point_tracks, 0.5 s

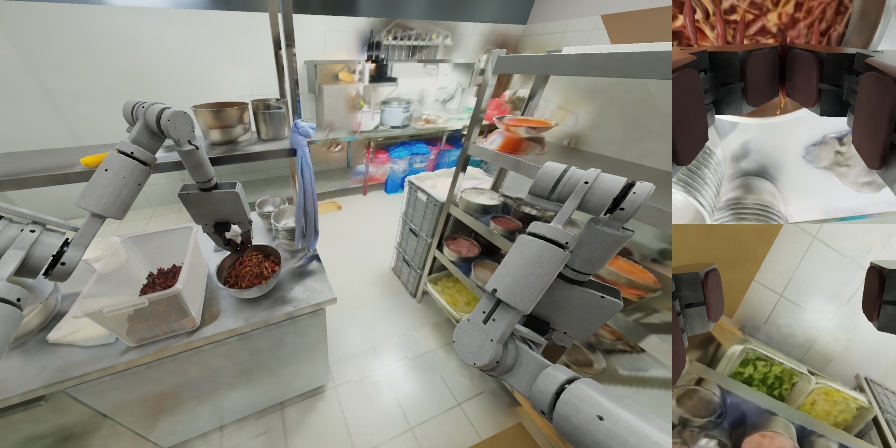R 457 330 606, 2 81 58, -74 -38 55, 101. L -342 90 811, -2 67 74, -100 4 -6, 13. Base. Camera 683, -1 -82 -58
0: (530.0, 323.2, 0.536)
1: (536.4, 364.9, 0.572)
2: (483.3, 333.9, 0.639)
10: (228.4, 227.1, 0.722)
11: (234.9, 249.6, 0.810)
12: (244.5, 249.1, 0.812)
base: (0.000, 0.000, 0.000)

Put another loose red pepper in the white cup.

0: (530.0, 323.2, 0.536)
1: (536.4, 365.0, 0.572)
2: (483.3, 333.9, 0.639)
10: (211.3, 208.2, 0.643)
11: (217.5, 234.5, 0.732)
12: (228.5, 232.0, 0.742)
